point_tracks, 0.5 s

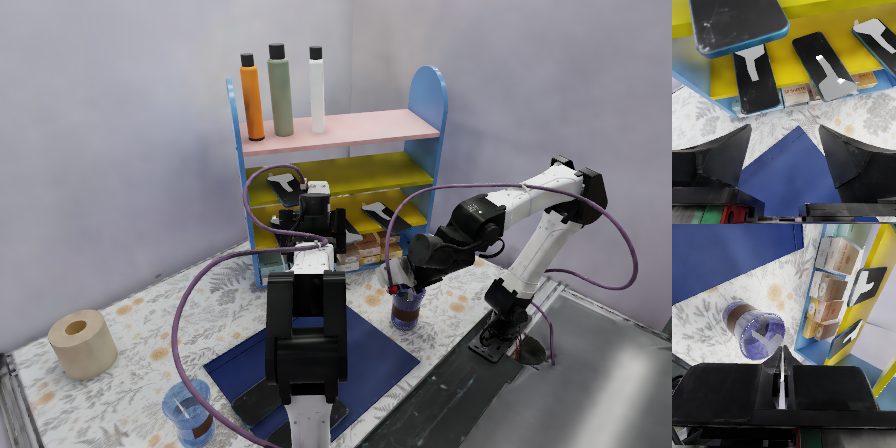R 161 117 900, -53 37 76, -35 -91 21, 1. L -55 40 940, -9 -18 98, 100 -3 8, 86. Camera 750, 0 -84 -54
0: (446.8, 259.5, 0.808)
1: (409.3, 280.1, 0.898)
2: (405.8, 271.5, 0.902)
10: (314.3, 253.9, 0.822)
11: (334.9, 240.2, 0.944)
12: (290.0, 241.7, 0.935)

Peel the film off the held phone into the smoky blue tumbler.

0: (445.8, 264.1, 0.813)
1: (408.4, 290.2, 0.895)
2: (401.2, 270.9, 0.905)
